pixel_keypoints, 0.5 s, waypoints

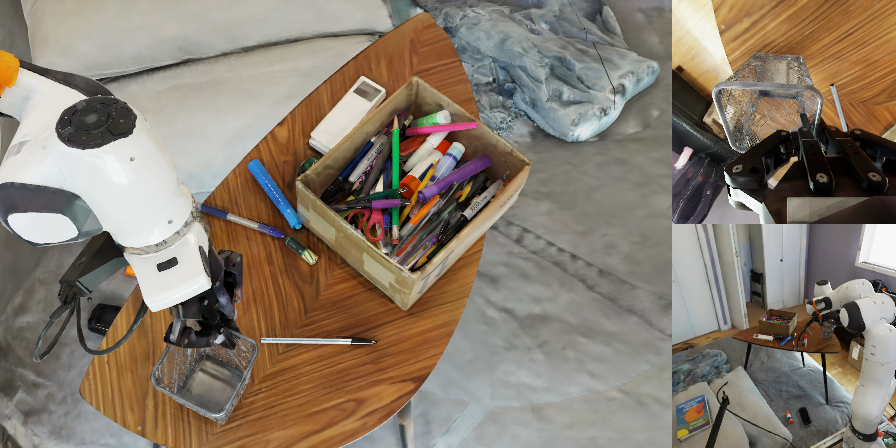R -126 129 1048, 26 64 72, 44 -74 50, 6. Camera 1106, 0 -45 -89

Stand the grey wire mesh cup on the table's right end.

R354570501388674503396653500
